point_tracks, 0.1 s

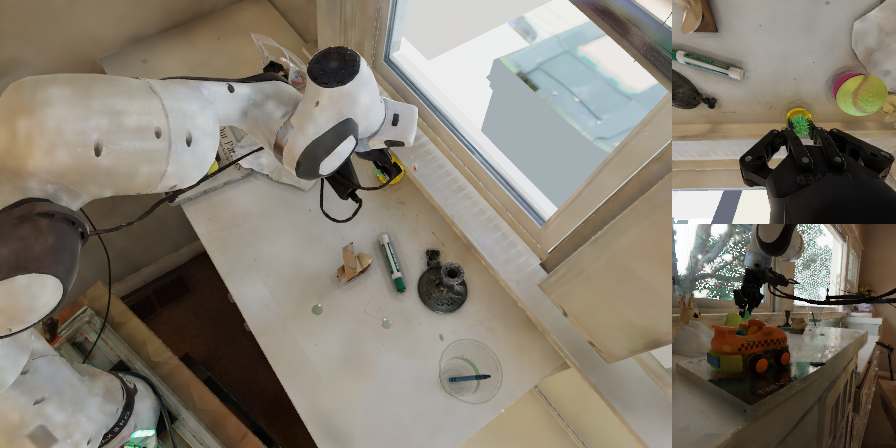R 93 -113 889, 28 26 92, -55 -74 38, 29. Camera 811, 1 -46 -89
0: (370.2, 140.5, 0.778)
1: (390.7, 175.6, 0.879)
2: (376.0, 158.2, 0.898)

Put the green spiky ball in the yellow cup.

0: (371.7, 140.4, 0.791)
1: (388.3, 168.4, 0.898)
2: (382.3, 161.5, 0.906)
